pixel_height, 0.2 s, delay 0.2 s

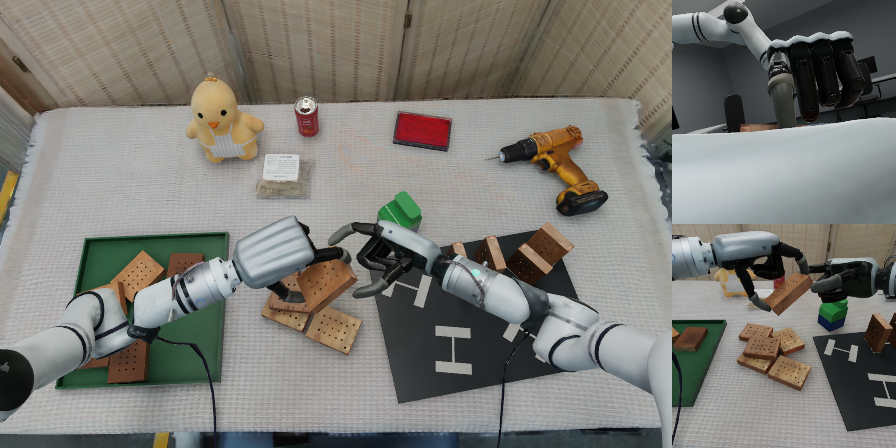R 1 682 232, -92 -22 -33, -38 26 89, 91, tips -23 73 143, -26 152 150, -37 81 95, -41 87 70, -53 92 57. L -38 687 218, 63 75 -19, 73 -50 46, 85, tips 0 74 139, 12 150 148, 23 82 97, 37 84 82, 59 86 88. Camera 902, -2 91 41, 100 2 0

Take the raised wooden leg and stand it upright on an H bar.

R342270220500500500505t500500500i500500500 L323278215500500500456t500500500i500500500
